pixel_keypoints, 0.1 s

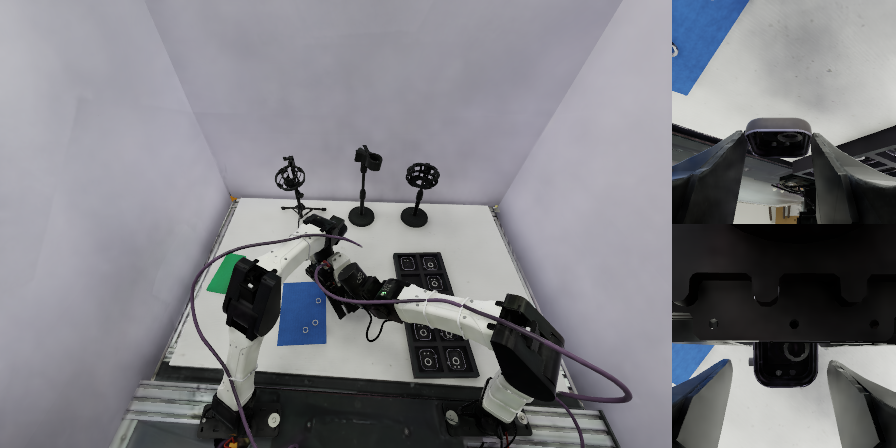R 22 219 792, -42 9 90, 77 -50 41, 63. L 6 206 815, 12 75 65, 77 -48 42, 43. Camera 832, -3 -66 -75

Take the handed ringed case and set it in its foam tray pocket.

R528621502496624500519596504 L497563500505597489500604511
